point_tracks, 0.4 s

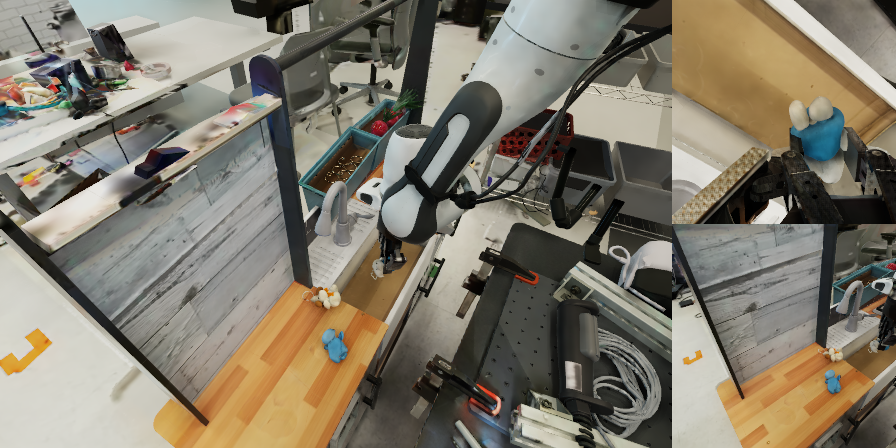R 118 93 809, -4 73 68, 12 68 -72, 34. Camera 800, 0 -70 -71
0: (394.1, 226.7, 0.727)
1: (383.4, 254.7, 0.828)
2: (388.6, 272.3, 0.789)

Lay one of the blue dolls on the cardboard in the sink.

0: (396.7, 217.8, 0.784)
1: (389.1, 249.3, 0.875)
2: (391.3, 255.2, 0.861)
